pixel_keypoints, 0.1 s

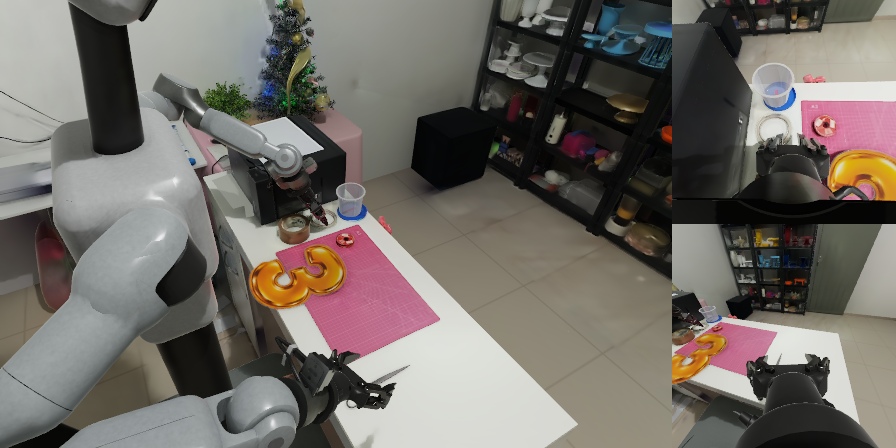R 77 281 816, 57 7 82, 72 43 -54, 89. L -41 -11 1404, 38 57 73, 47 56 -68, 35. Camera 926, 0 -77 -64

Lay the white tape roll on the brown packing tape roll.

L473462502493504500484487505
